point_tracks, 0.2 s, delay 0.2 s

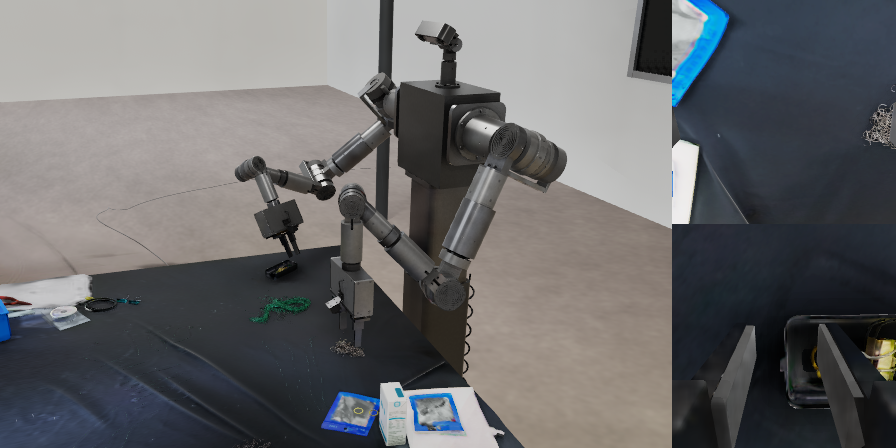R -136 89 2123, 38 92 0, -62 26 -74, 24. L 32 245 1516, -1 95 31, -35 -30 89, 80. Camera 872, 0 -94 -34
0: (278.7, 217.0, 2.122)
1: (297.8, 249.8, 2.139)
2: (288.5, 253.9, 2.107)
10: (350.9, 283.4, 1.478)
11: (342.0, 322.7, 1.560)
12: (358.3, 342.2, 1.471)

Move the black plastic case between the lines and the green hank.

0: (277.2, 218.9, 2.125)
1: (296.6, 251.5, 2.142)
2: (287.9, 255.5, 2.110)
10: (350.5, 283.3, 1.476)
11: (341.6, 322.6, 1.558)
12: (357.9, 342.1, 1.469)
